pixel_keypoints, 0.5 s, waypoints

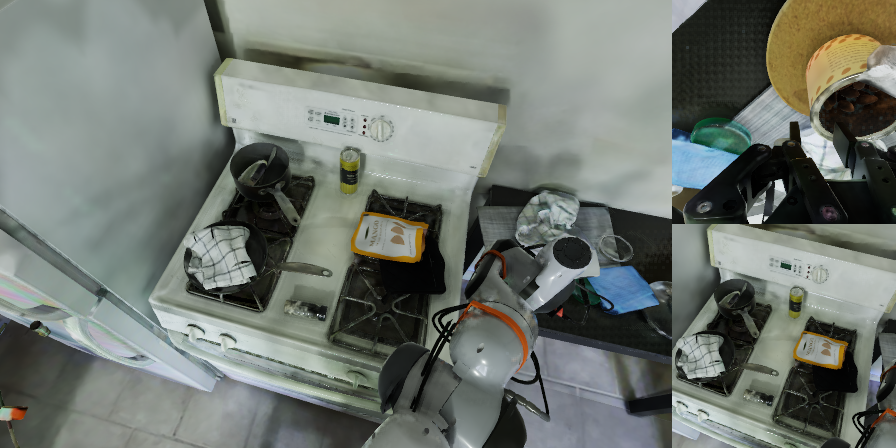R 581 142 1045, 33 25 91, -65 -64 41, 31. Camera 891, 0 -54 -84

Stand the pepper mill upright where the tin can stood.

R708554344701587361683558366
